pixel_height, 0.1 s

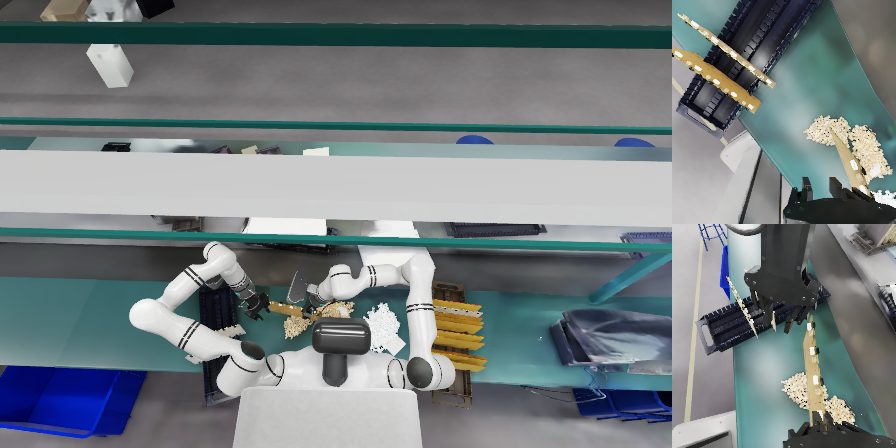R -118 1104 400, -39 92 8, 21 1 98, 7. L -257 1088 381, 22 96 -17, 59 1 81, 28. Camera 1355, -1 82 57, 100 1 0

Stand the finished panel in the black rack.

R299310251500499500493 L271309274500483498499
